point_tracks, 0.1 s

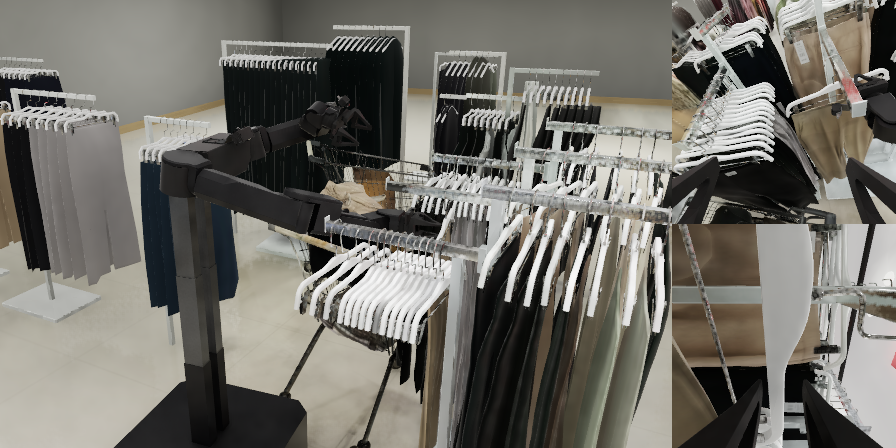R 294 18 1716, 91 14 -40, 0 -94 -33, 31. L 85 -289 1922, 87 46 -18, -45 60 -66, 99. Camera 1793, 0 -94 -34
0: (398.2, 224.5, 1.764)
1: (436.9, 238.5, 1.725)
2: (437.8, 222.0, 1.708)
10: (330.0, 119.4, 1.943)
11: (354.3, 144.4, 1.882)
12: (369.7, 126.0, 1.961)

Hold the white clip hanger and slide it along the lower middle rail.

0: (400.3, 225.2, 1.761)
1: (439.0, 239.5, 1.721)
2: (440.1, 222.8, 1.703)
